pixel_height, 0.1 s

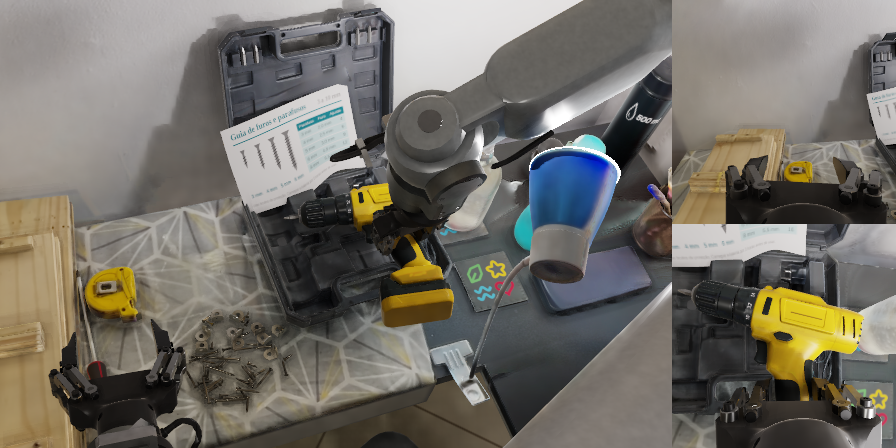R 180 813 543, 7 97 23, 91 -16 39, 43. L -147 684 331, -28 43 86, 96 7 28, 75. Camera 901, 9 81 57, 99 -11 0

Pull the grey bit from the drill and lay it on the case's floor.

R393225114500491507457 L134304225491516502491
